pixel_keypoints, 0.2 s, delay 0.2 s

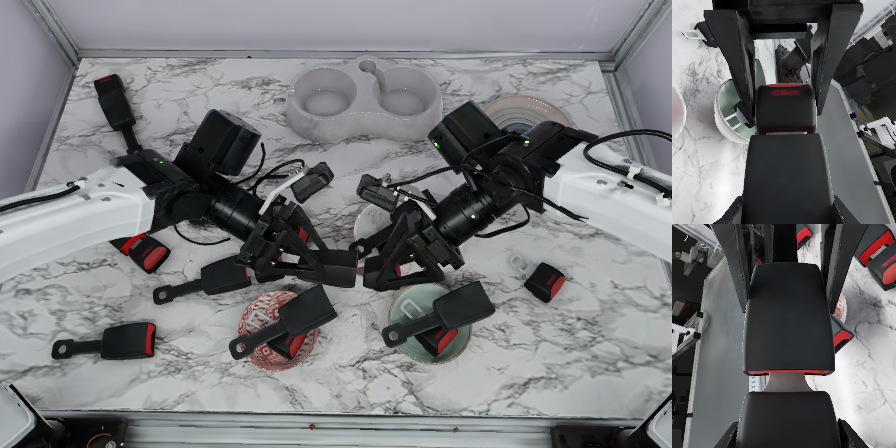R 64 59 580, -74 60 30, 10 -34 93, 53. L -23 47 585, 85 52 10, -11 35 -93, 49. Camera 720, -1 -44 -90

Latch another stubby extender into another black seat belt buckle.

R629482497551593478551545513 L400478499480557534483545466
